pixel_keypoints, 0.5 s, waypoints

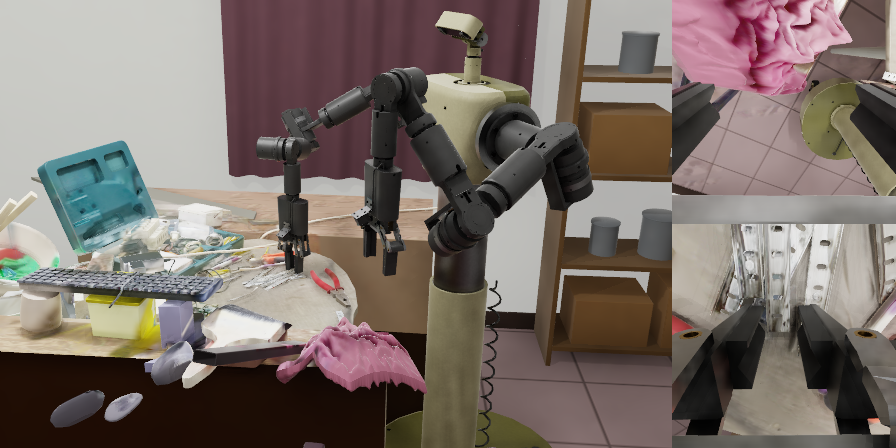R -119 119 2106, 0 94 35, -75 -23 62, 22. L 83 81 1425, -2 94 34, -35 -33 88, 78. Camera 857, 0 -94 -34

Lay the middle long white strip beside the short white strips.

R458508502465569500452563503 L545474500533549500553577500
